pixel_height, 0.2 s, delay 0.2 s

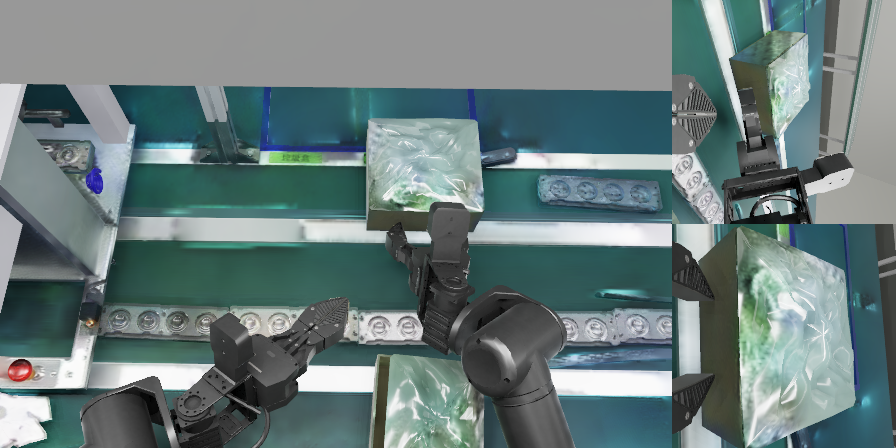R 142 924 412, -4 67 74, 100 8 -1, 69. L 6 835 252, 66 34 67, 75 -26 -60, 0. Camera 960, 0 91 42, 100 0 0

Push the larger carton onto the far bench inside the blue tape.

R421207036504501501501 L343347125499502500500
